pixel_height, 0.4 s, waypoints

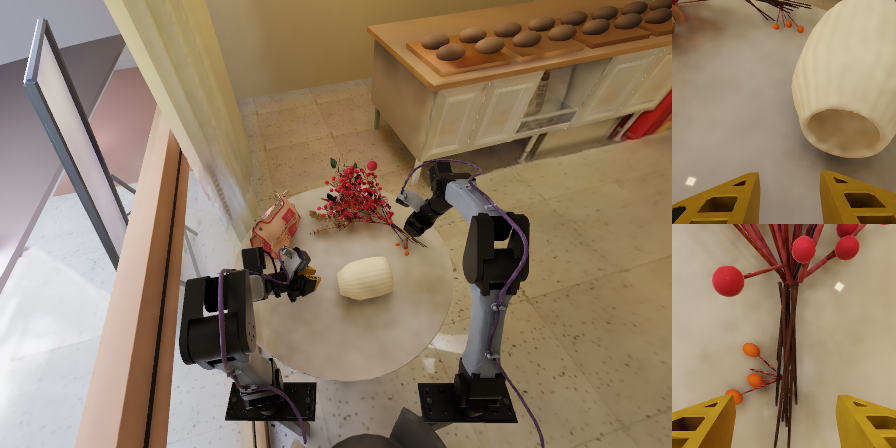R 218 736 592, -34 92 22, 60 3 80, 47. L -84 746 422, 84 38 40, 49 -19 -85, 25. Camera 820, -2 77 63, 100 3 0

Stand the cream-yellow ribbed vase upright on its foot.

R408217107509502508499 L315276074500500500501
